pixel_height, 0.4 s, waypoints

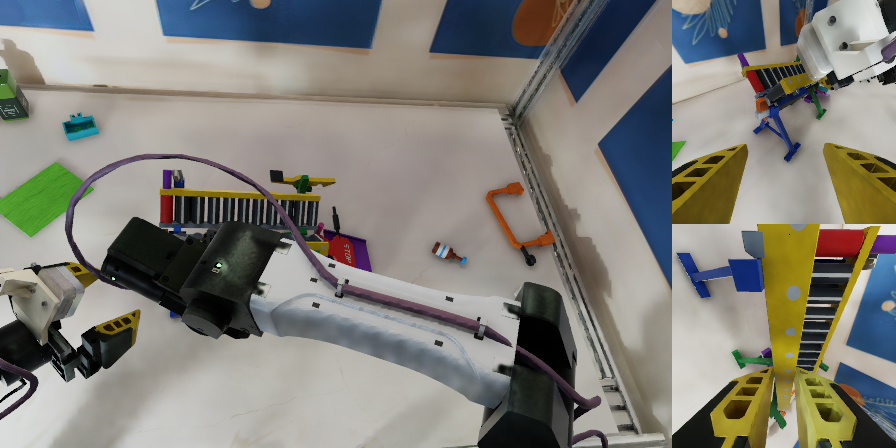R -63 523 284, 1 72 70, 1 -70 72, 19. L -213 539 217, 62 30 72, 76 0 -65, 74. Camera 699, 10 84 54, 99 -12 0

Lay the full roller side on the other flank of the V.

R241249173500500499516 L114296160500500500501
